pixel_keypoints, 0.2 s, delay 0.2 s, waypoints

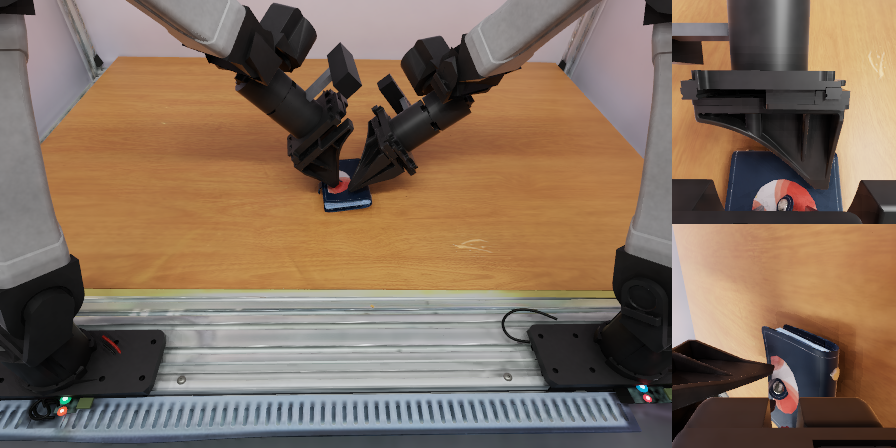R 29 -59 605, -79 48 37, 60 53 60, 0. L -9 -79 626, 68 46 57, 10 71 -70, 35. Camera 425, 2 -70 -71

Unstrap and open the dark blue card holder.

R591391515518448513526460513 L437364507496452502493416508
